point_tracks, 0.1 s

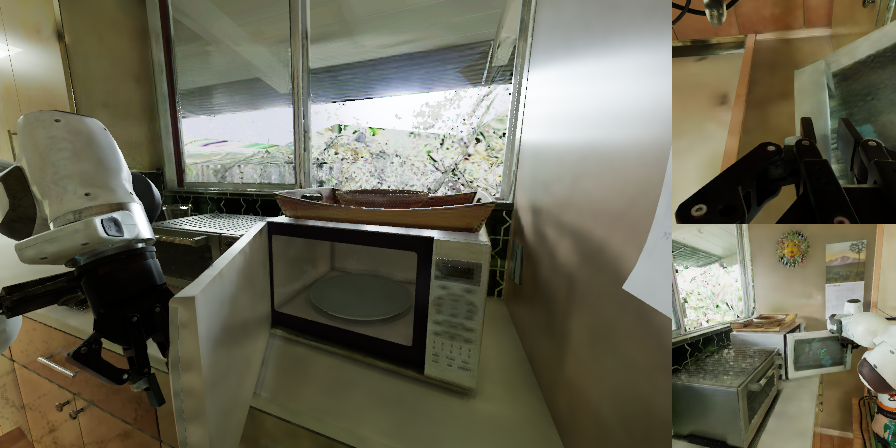R -200 193 320, 38 93 -3, 48 -17 86, 24. Camera 422, 0 -98 -18
0: (130.6, 292.8, 0.323)
1: (146.9, 400.9, 0.301)
2: (184.7, 375.2, 0.339)

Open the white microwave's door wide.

0: (131.6, 292.1, 0.321)
1: (148.6, 400.5, 0.299)
2: (185.7, 375.2, 0.336)
